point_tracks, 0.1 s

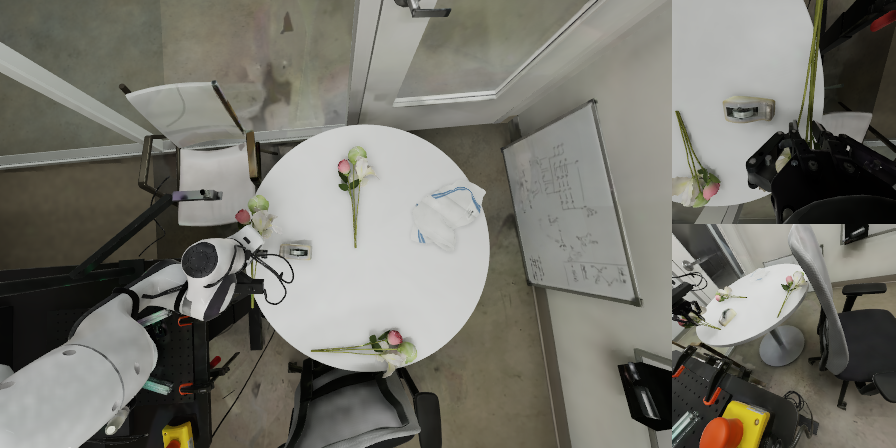R -266 93 850, 0 6 100, -100 -1 0, 31. Camera 961, 0 -7 -100
0: (240.7, 254.5, 0.731)
1: (262.0, 252.7, 0.850)
2: (246.1, 252.5, 0.850)

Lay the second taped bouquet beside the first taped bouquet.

0: (244.6, 255.9, 0.732)
1: (260.5, 254.0, 0.851)
2: (254.2, 253.6, 0.851)
